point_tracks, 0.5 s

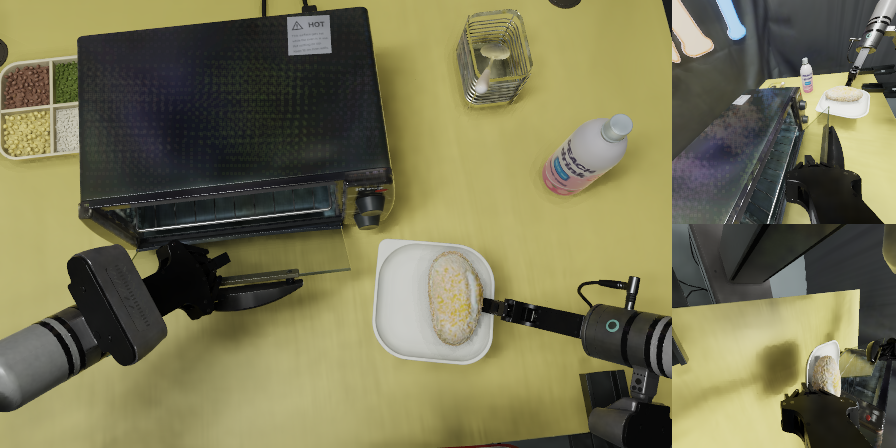R 191 101 752, -60 -7 80, -77 -22 -60, 4. L -133 43 703, 54 -32 78, 45 89 5, 0. Camera 869, 0 -24 -97
0: (582.8, 327.2, 0.656)
1: (498.5, 308.2, 0.759)
2: (486.2, 305.3, 0.745)
10: (135.4, 306.1, 0.610)
11: (223.0, 269.2, 0.703)
12: (214.9, 253.6, 0.702)

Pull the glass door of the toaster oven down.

0: (582.8, 327.3, 0.657)
1: (497.5, 308.0, 0.758)
2: (487.3, 305.7, 0.746)
10: (149.2, 358.5, 0.640)
11: (231.4, 317.0, 0.734)
12: (223.6, 302.2, 0.733)
